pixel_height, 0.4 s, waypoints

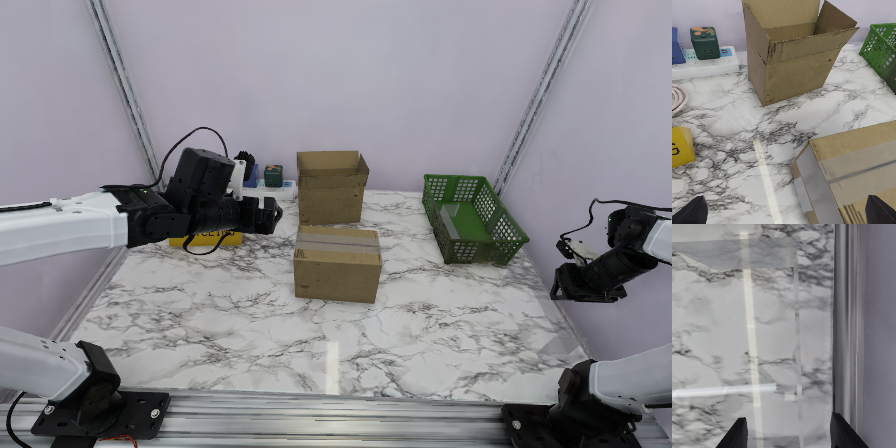R 526 542 433, 0 96 28, 100 1 -4, 48. L -139 409 519, 37 52 77, 93 -18 -33, 90. Camera 640, 3 64 77, 100 -5 0

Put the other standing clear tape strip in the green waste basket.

R556311038503496498488 L258211232
